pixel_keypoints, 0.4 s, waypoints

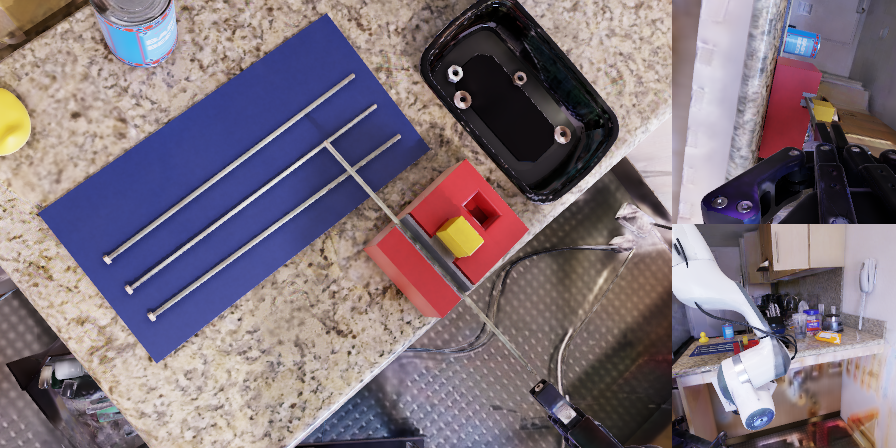R 218 178 698, -69 -72 -6, 5 4 -100, 6. Camera 708, 19 -11 -98

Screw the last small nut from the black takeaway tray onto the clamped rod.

R785865499707744498714752507
